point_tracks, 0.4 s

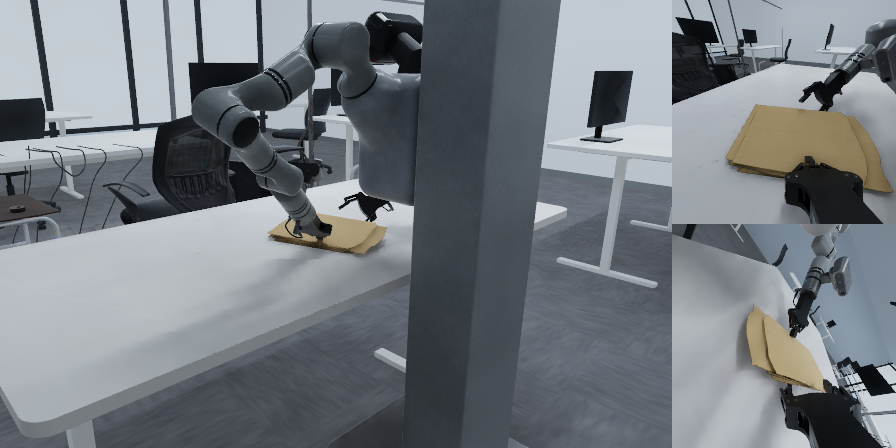R 38 -21 1461, -86 50 -12, -51 -86 8, 64. L -40 31 1344, 25 39 89, 94 11 -31, 0. Camera 445, 0 -96 -29
0: (386.6, 194.9, 1.475)
1: (357.7, 229.3, 1.457)
2: (342.2, 203.4, 1.464)
10: (306.2, 217.3, 1.238)
11: (323.8, 236.7, 1.341)
12: (316.5, 235.8, 1.347)

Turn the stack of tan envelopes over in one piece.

0: (388.7, 197.3, 1.461)
1: (356.9, 230.0, 1.448)
2: (344.4, 202.5, 1.433)
10: (305.9, 218.5, 1.237)
11: (323.5, 238.5, 1.340)
12: (316.1, 237.6, 1.346)
